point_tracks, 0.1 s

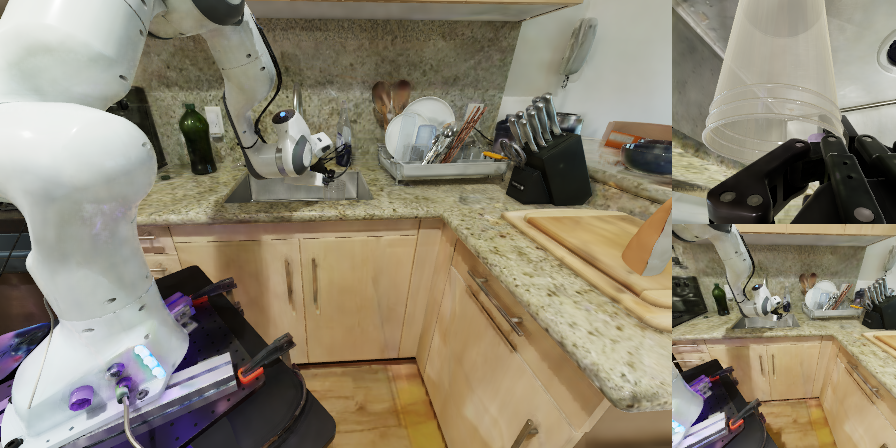R -42 -150 1013, 29 41 87, -92 -13 37, 8. Camera 346, 0 -89 -46
0: (313.6, 165.5, 0.909)
1: (328.3, 184.7, 1.008)
2: (321.6, 184.2, 1.019)

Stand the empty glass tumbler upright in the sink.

0: (315.9, 164.0, 0.925)
1: (329.6, 182.2, 1.026)
2: (324.8, 181.8, 1.034)
